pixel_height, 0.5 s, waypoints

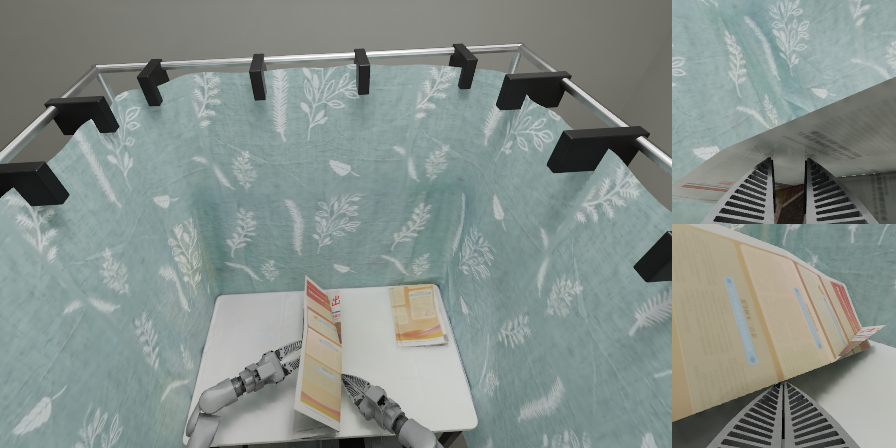R -2 1221 461, -67 32 67, 69 -7 72, 0. L -116 1126 527, 83 12 54, 46 40 -80, 31. Camera 1291, -2 71 70, 100 2 0

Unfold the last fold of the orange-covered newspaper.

R347378049492500498500 L317354143506500507471
